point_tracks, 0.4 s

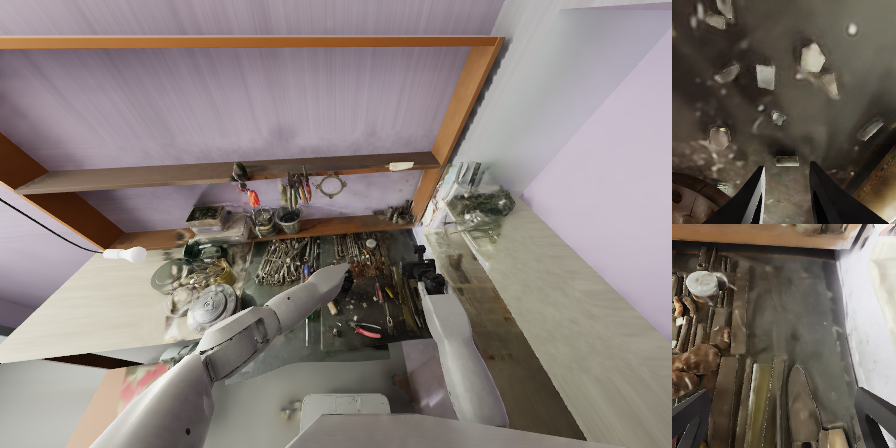R 342 172 834, 7 -16 98, 99 -10 -9, 89. L 28 342 910, 0 68 73, -59 59 -55, 28. Base. Camera 924, 0 -69 -73
0: (423.5, 274.3, 0.716)
1: (400.5, 263.9, 0.839)
2: (425.8, 261.9, 0.829)
10: (342.4, 283.5, 0.822)
11: (338.9, 298.6, 0.897)
12: (344.5, 290.7, 0.923)
base: (0.000, 0.000, 0.000)

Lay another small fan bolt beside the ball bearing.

0: (423.4, 274.3, 0.716)
1: (400.5, 263.8, 0.839)
2: (425.8, 261.8, 0.829)
10: (342.1, 283.8, 0.829)
11: (338.6, 299.0, 0.903)
12: (344.5, 290.8, 0.930)
